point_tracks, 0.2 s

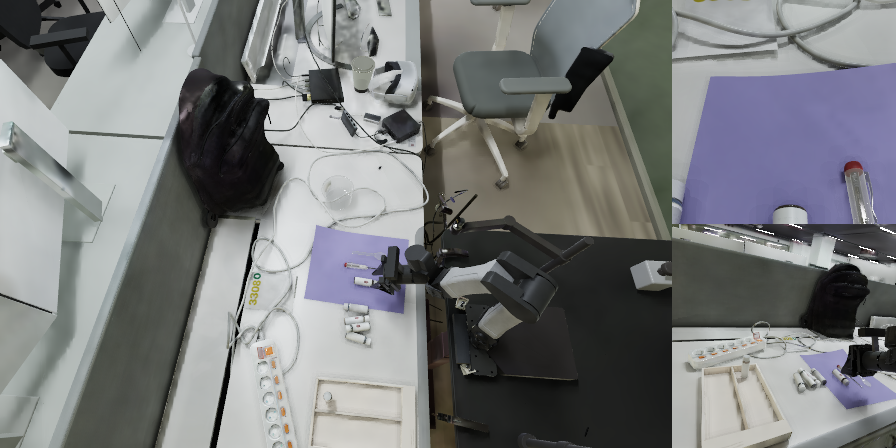R 122 178 1142, -87 10 49, 16 -88 45, 39. Camera 1155, 0 -45 -89
0: (411.9, 279.8, 1.082)
1: (373.8, 289.6, 1.128)
2: (375.9, 271.8, 1.155)

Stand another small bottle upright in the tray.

0: (410.1, 279.8, 1.088)
1: (372.3, 289.4, 1.133)
2: (374.5, 271.8, 1.160)
